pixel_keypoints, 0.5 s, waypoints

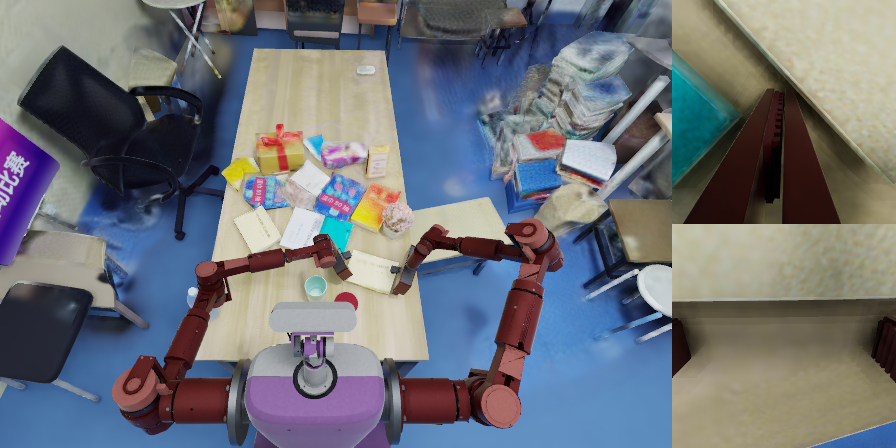R 246 224 1429, -12 50 86, 37 -78 51, 92. L 29 169 1457, 27 40 88, 45 75 -48, 0. Camera 1334, 2 -54 -84

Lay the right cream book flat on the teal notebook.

R569566501555602501564566501 L499549500508566500506560500
